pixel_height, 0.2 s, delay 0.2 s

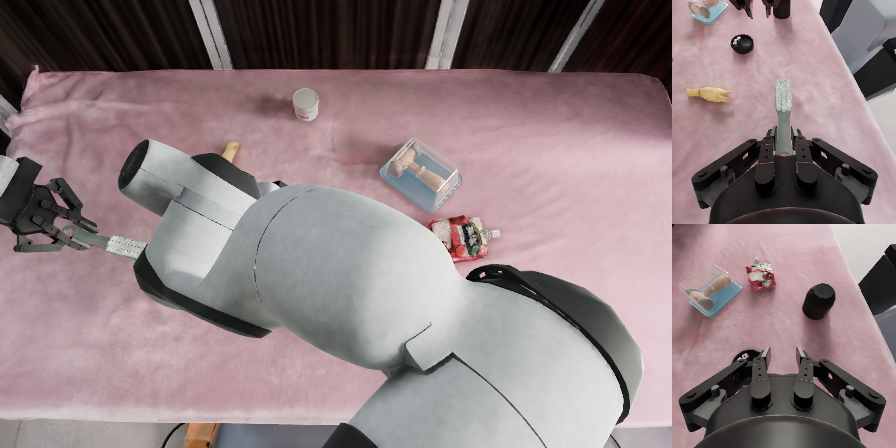R -75 771 274, 56 83 -5, -10 1 -99, 41. L -441 736 295, 49 86 -13, -24 -1 -97, 22. Camera 862, -2 92 39, 100 2 0

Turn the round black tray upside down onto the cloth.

R288240071497503485479 L082235126500500500478
